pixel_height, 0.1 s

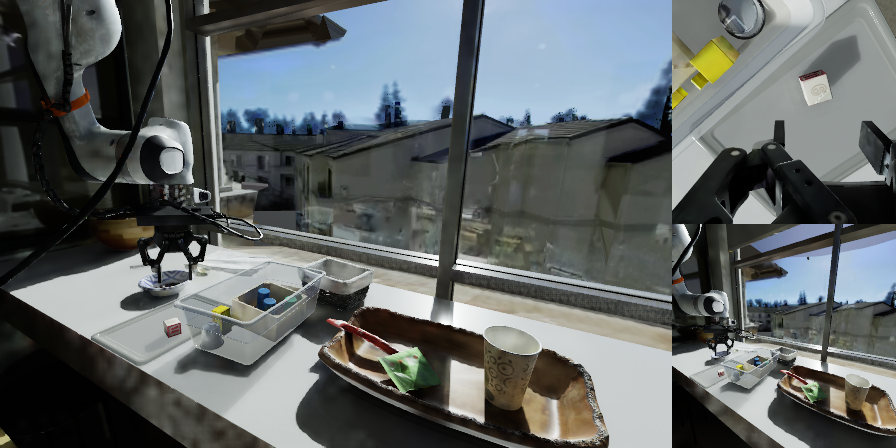R -363 297 712, -4 100 -2, -92 -4 -39, 59. Camera 435, 0 22 97, 100 -2 0

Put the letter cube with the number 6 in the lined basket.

R171299089503463496499
